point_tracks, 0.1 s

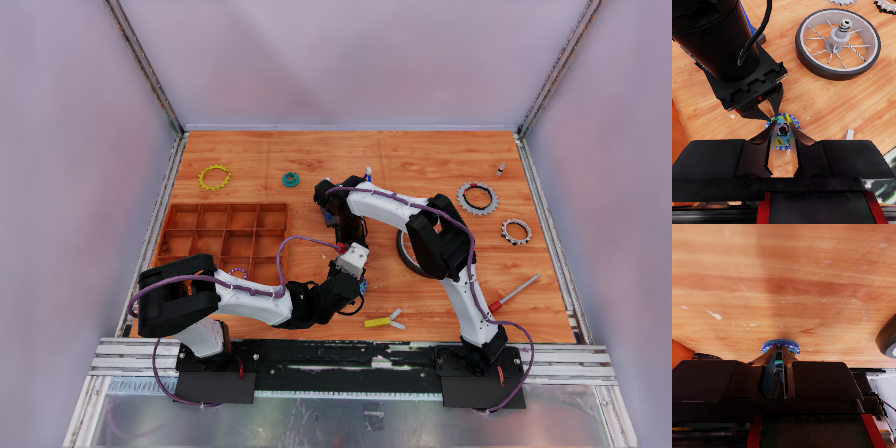R 40 112 994, 3 63 78, 100 -7 2, 11. L 45 127 939, 47 -44 77, 86 44 -27, 20. Camera 936, -2 -51 -86
0: (351.2, 239.1, 0.901)
1: (345.3, 266.7, 0.994)
2: (357.0, 265.9, 0.994)
10: (330.9, 303.7, 0.846)
11: (361.0, 278.8, 0.933)
12: (346.9, 271.1, 0.944)

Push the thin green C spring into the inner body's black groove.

0: (351.6, 238.9, 0.899)
1: (343.4, 266.8, 0.991)
2: (359.2, 265.9, 0.992)
10: (330.5, 302.9, 0.848)
11: (356.8, 276.1, 0.937)
12: (349.9, 272.2, 0.943)
